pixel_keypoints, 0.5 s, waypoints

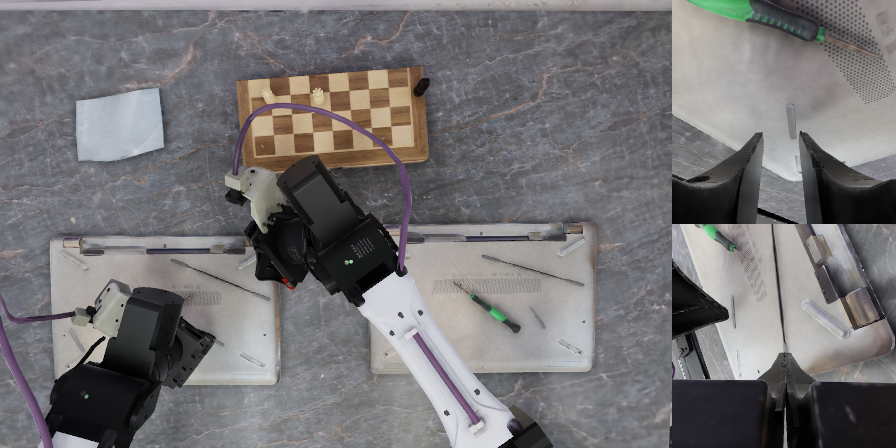R -109 68 676, -78 19 60, 37 -63 68, 0. L -204 181 701, -4 -6 100, 60 -80 -2, 26. Camera 739, 0 3 -100

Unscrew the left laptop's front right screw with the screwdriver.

L281749462356661432329665460
